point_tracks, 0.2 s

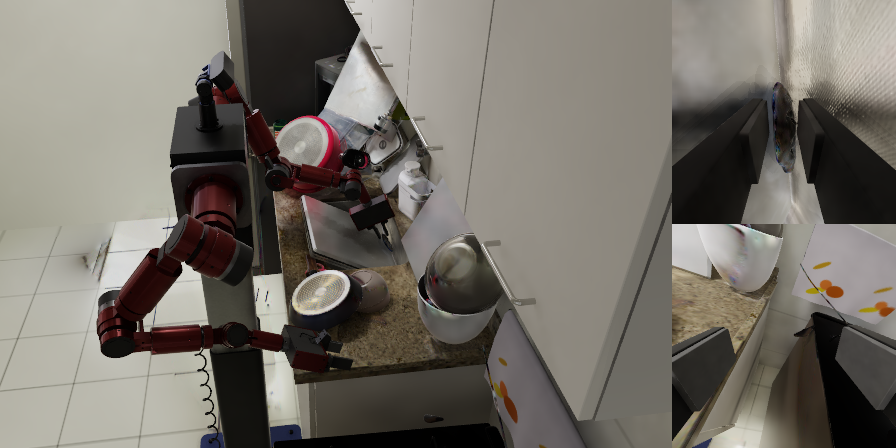R 13 331 1600, 91 25 34, 27 28 -92, 77. L 176 34 2417, 41 73 54, 91 -38 -17, 21. Camera 1459, 0 -83 -56
0: (297.2, 346.9, 1.559)
1: (336.1, 346.5, 1.645)
2: (346.9, 364.8, 1.555)
10: (370.3, 209.4, 2.352)
11: (387.3, 230.8, 2.414)
12: (377.4, 234.9, 2.421)

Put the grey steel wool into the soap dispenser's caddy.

10: (370.5, 209.8, 2.354)
11: (387.3, 231.3, 2.415)
12: (377.8, 235.2, 2.422)
